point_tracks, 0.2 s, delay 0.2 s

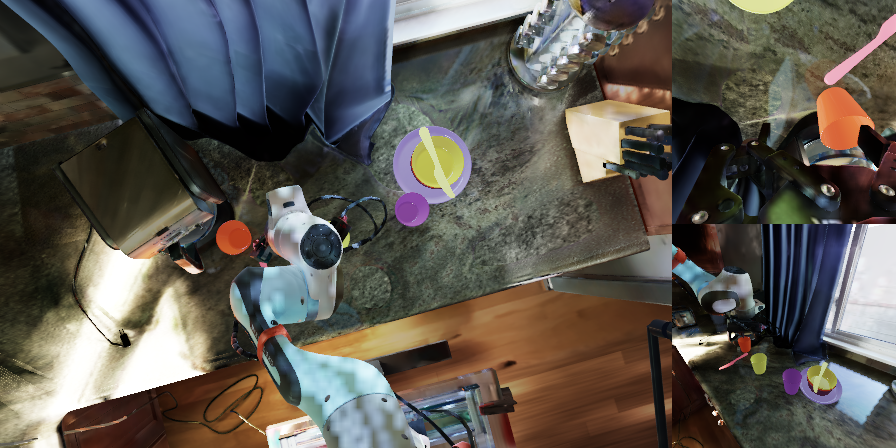R -144 1 1170, -36 -10 93, -52 85 -11, 88. Camera 1300, 0 -7 -100
0: (283.7, 231.1, 1.058)
1: (282.2, 203.2, 1.176)
2: (255.0, 246.1, 1.164)

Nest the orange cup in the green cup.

0: (251.4, 249.8, 1.067)
1: (249.2, 217.9, 1.181)
2: (226.3, 262.9, 1.174)
